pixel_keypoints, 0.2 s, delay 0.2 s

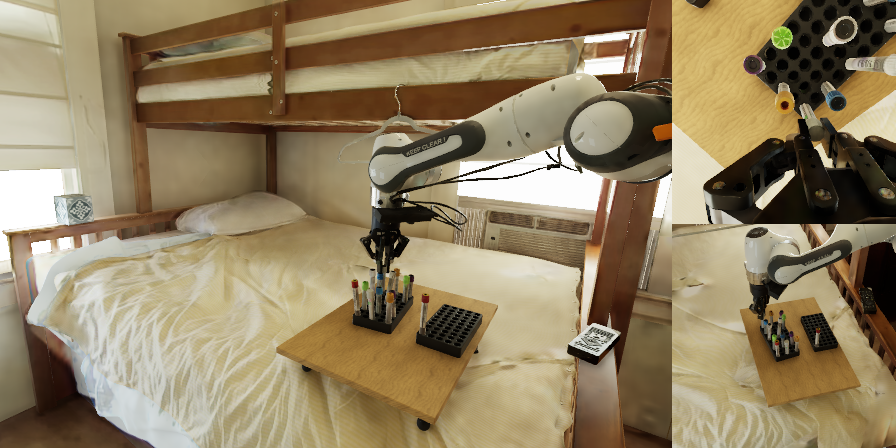R 125 118 962, -2 98 22, -96 4 -28, 16. Camera 617, 3 -98 -22

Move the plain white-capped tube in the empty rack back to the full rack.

R550500499556564502539567496
